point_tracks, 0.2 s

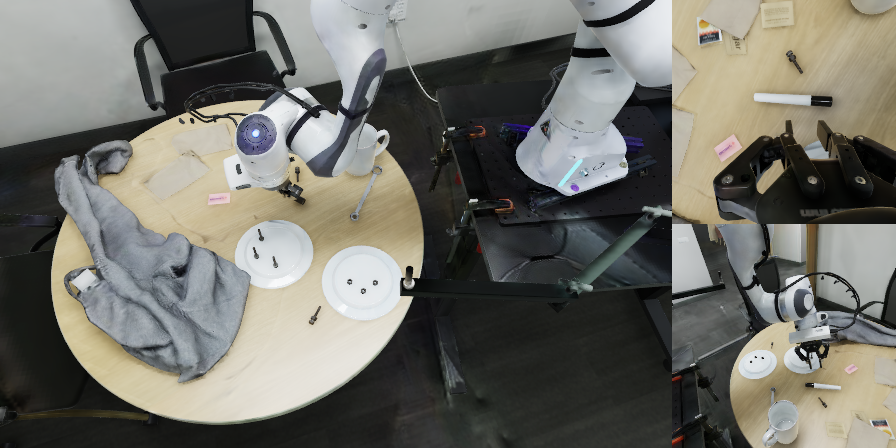R -139 -85 1044, -2 17 98, 86 51 -7, 37. Camera 925, 0 -53 -85
0: (272.5, 174.4, 0.926)
1: (268.6, 182.8, 1.046)
2: (288.6, 194.6, 1.042)

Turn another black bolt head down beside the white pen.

0: (278.7, 168.8, 0.938)
1: (273.2, 173.0, 1.058)
2: (295.0, 180.3, 1.058)
